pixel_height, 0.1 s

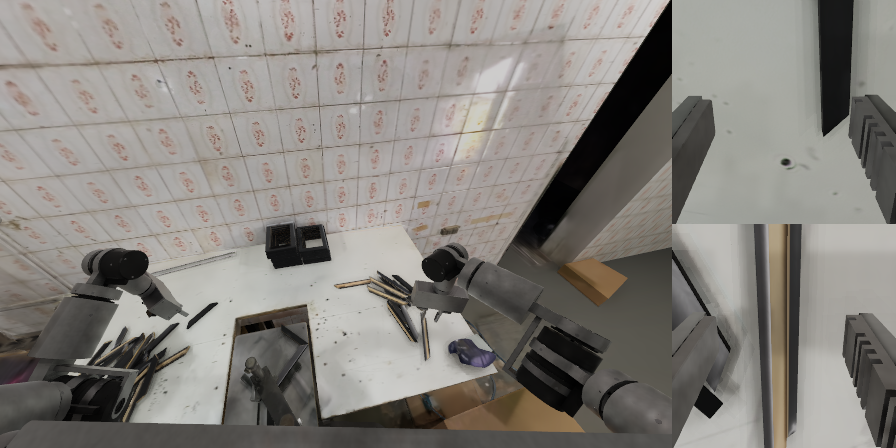R 297 742 388, -1 100 -7, 98 0 -19, 36. L -518 677 393, 11 98 16, -77 -2 64, 39. Base. Camera 795, -2 64 77, 100 2 0

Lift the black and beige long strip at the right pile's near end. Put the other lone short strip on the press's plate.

R429319048500500500499 L176309117501490498499 B500500500
